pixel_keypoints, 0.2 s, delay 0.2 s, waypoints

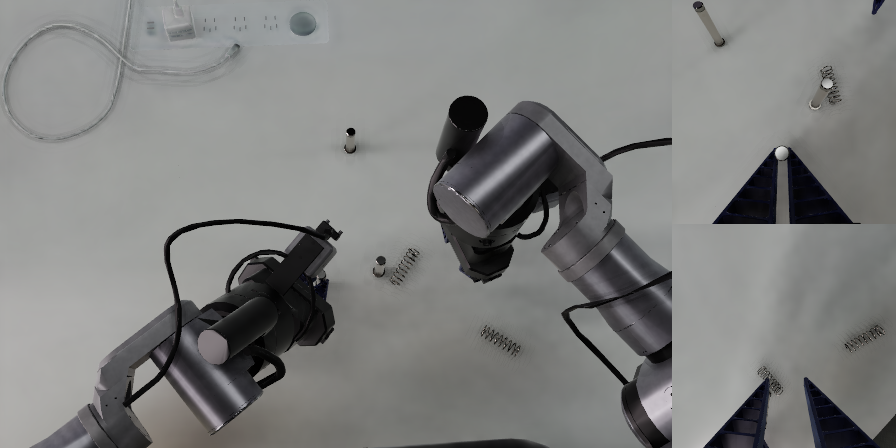R 146 34 1078, 3 27 96, 41 87 -26, 37. L -20 69 1112, 43 -27 86, 76 62 -19, 11. Camera 1125, 0 -29 -96

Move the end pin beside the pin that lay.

R633503500610508501633575500 L473519512523486512511471510
